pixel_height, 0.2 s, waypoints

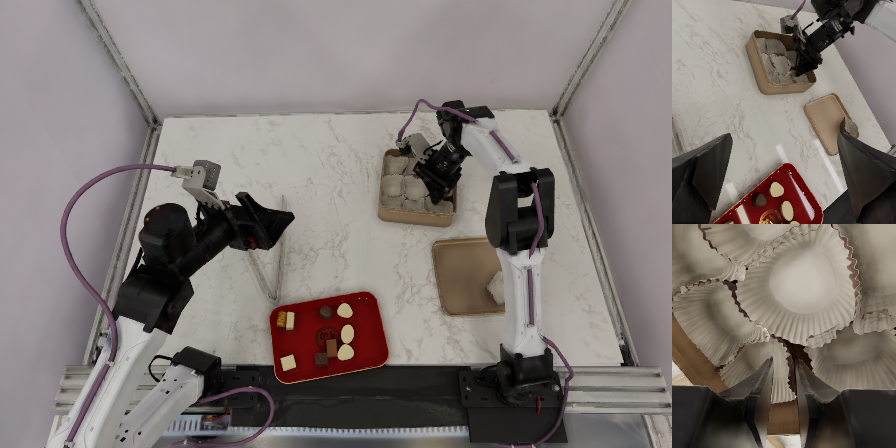R 212 931 605, -33 94 0, 51 18 84, 18. L -141 666 403, 59 20 78, 74 -53 -42, 87. Camera 969, -3 87 49, 100 3 0

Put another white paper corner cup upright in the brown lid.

R436198032498500500499 L269213303500500500500
